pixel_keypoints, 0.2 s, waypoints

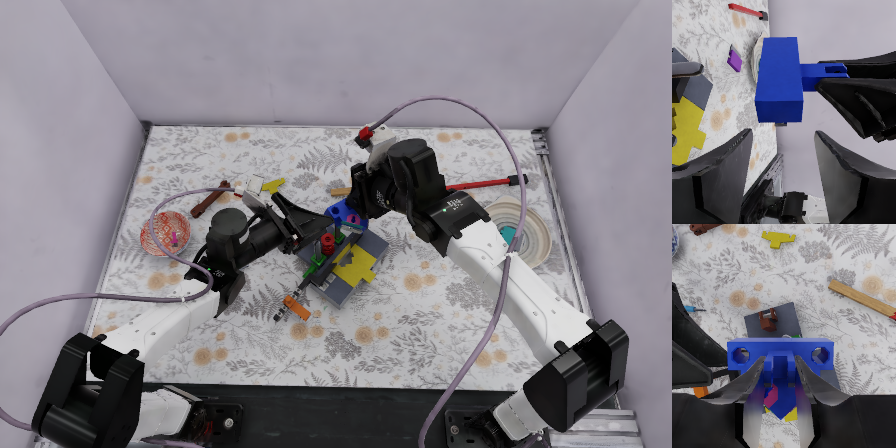R 36 -54 770, -59 -28 76, 78 -44 44, 21. L -27 0 780, 76 -47 44, 27 -39 -88, 51. Camera 909, 0 -46 -89

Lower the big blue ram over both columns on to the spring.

R558482501512463509520457496 L419559492477502490465517498
